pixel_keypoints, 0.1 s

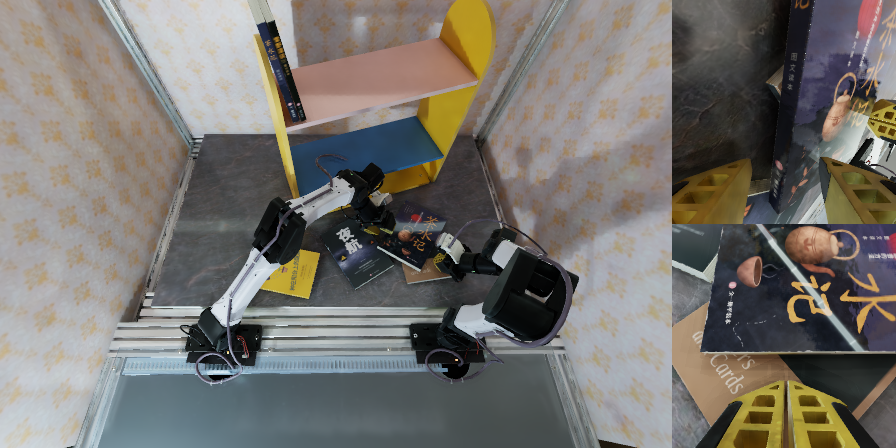R 311 113 884, -55 5 83, 55 -73 41, 0. L 152 21 922, 58 62 53, 71 -7 -70, 45. Camera 854, 0 -48 -87

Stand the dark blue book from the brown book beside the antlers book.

R636561512598561510601553510 L527477513557511508538513516
